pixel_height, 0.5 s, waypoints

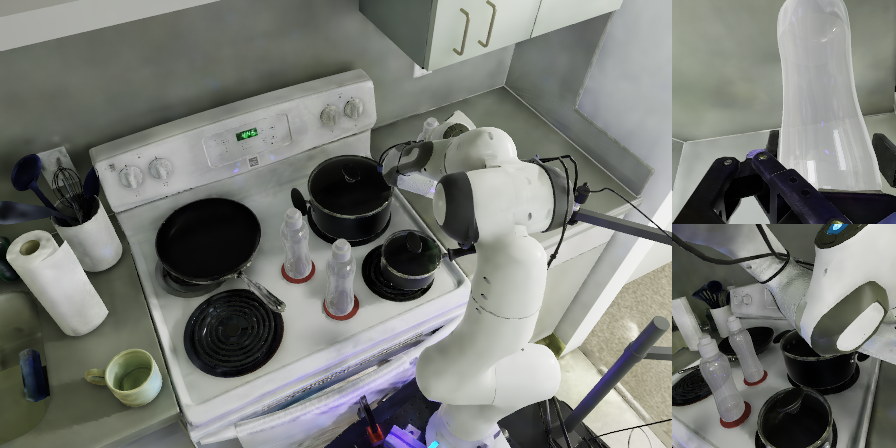R 255 1016 1136, -2 71 71, -100 -1 -2, 75. Camera 1147, 0 76 65, 100 0 0

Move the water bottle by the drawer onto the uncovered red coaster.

R428148130499500500453
